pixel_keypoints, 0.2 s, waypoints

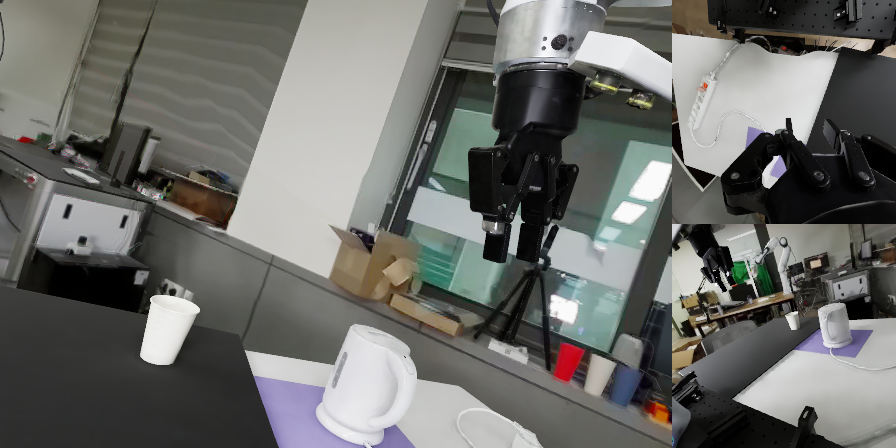R 172 26 417, -11 99 11, -83 -4 -55, 48. Camera 367, 33 -94 -1

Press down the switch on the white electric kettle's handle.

R677387621664552590648551647
